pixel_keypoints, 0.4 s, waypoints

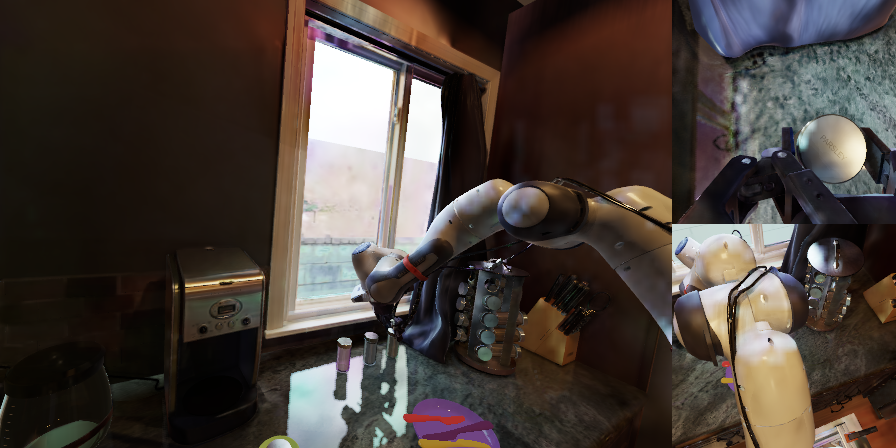R 201 380 920, 37 88 29, 45 11 -89, 51. Camera 528, 8 -99 -10

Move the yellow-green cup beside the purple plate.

R547622502550654508567671494
